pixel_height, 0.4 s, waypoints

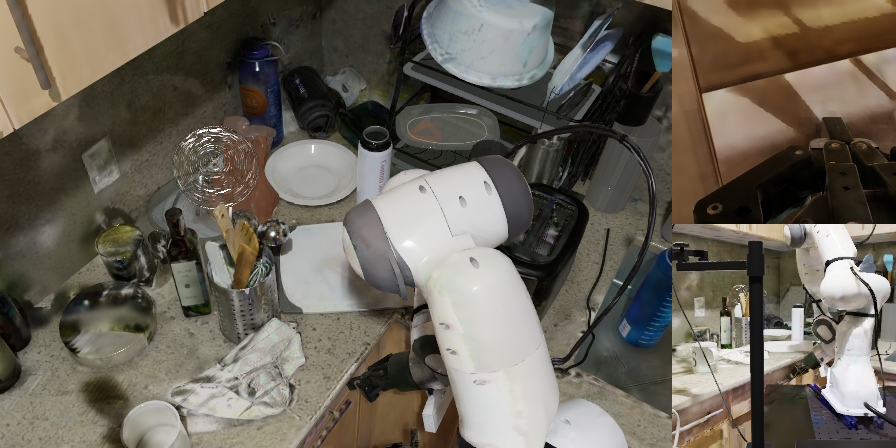R 39 1148 624, -73 67 15, -46 -32 -83, 0. Camera 1206, 0 73 68, 100 0 0

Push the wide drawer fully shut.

R347382045504499498500
